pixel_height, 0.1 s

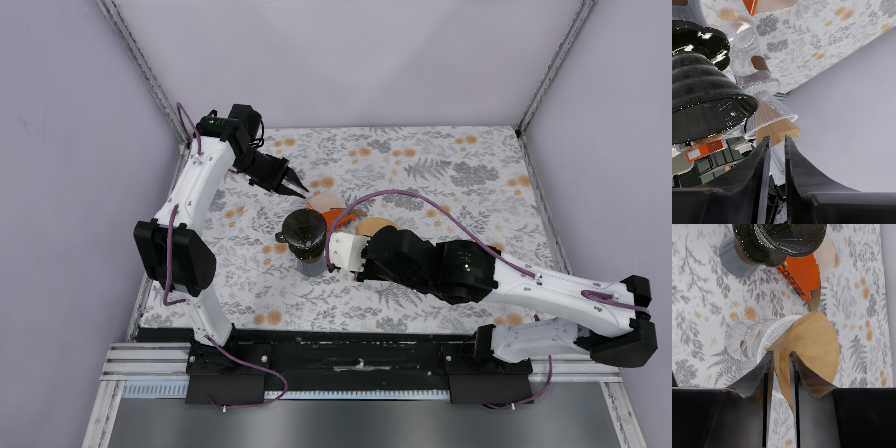R 32 661 320, -59 60 54, 23 -52 83, 14. L -112 688 489, 56 82 5, 50 -39 77, 10. Camera 947, -4 86 50, 100 4 0

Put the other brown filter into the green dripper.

R358248297512507523501 L310187252525527508493
